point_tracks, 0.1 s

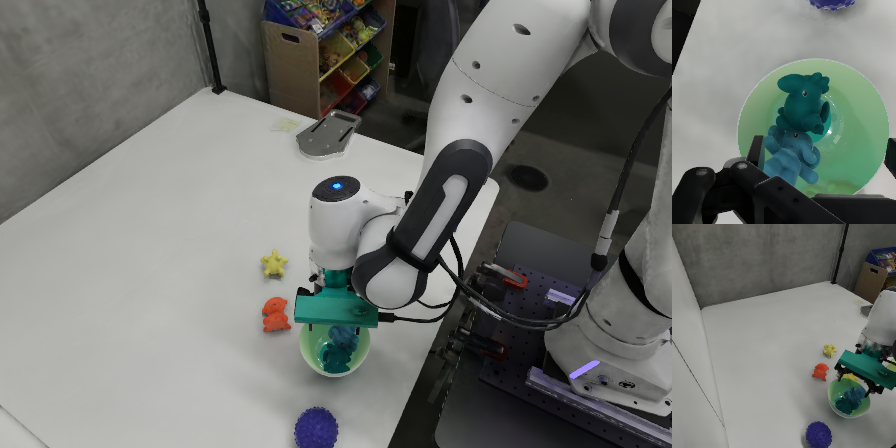R -3 209 810, -1 77 64, -100 -7 6, 88. Camera 892, 0 -66 -75
0: (335.1, 289.6, 0.733)
1: (361.6, 332.1, 0.807)
2: (307.4, 327.6, 0.813)

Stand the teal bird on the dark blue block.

0: (335.9, 293.9, 0.742)
1: (361.4, 337.8, 0.813)
2: (307.9, 331.1, 0.822)
